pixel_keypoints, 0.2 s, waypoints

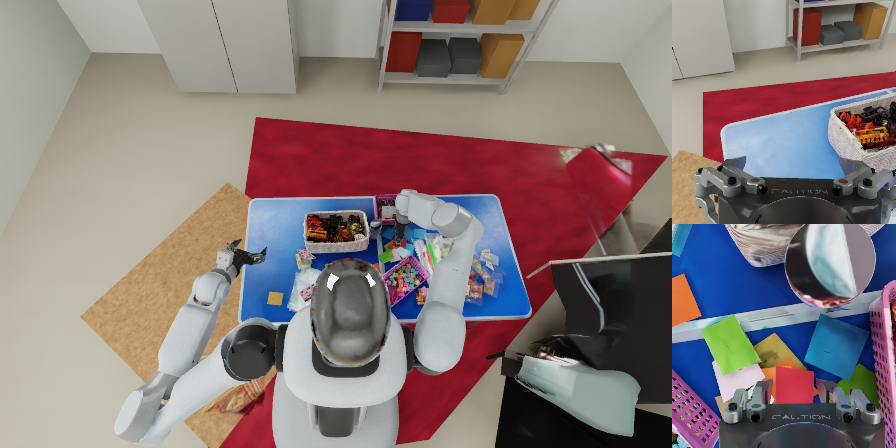R 270 76 1561, 0 53 85, 12 -84 53, 49. L -303 72 1297, 23 -41 88, 95 28 -12, 101. Camera 1432, 2 -46 -89

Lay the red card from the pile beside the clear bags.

R564505500560533504560519497
